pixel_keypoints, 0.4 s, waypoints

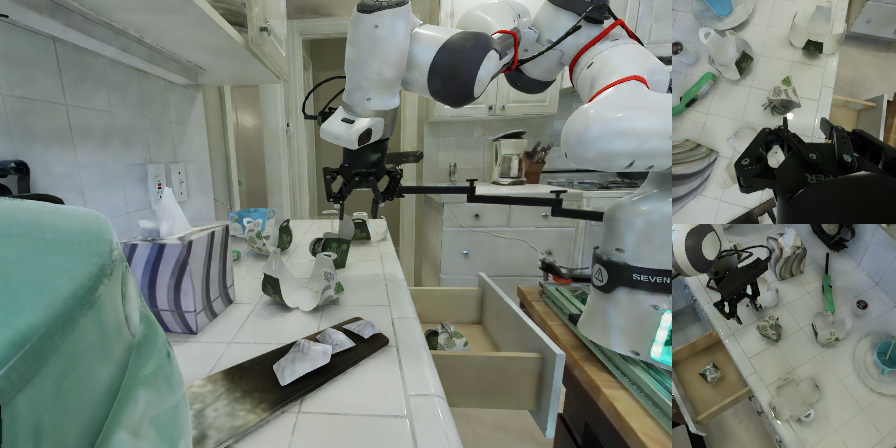R 42 -20 635, -6 79 61, 99 -3 13, 61. Camera 450, -2 -98 -21

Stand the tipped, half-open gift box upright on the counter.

R475399473474479511506481457
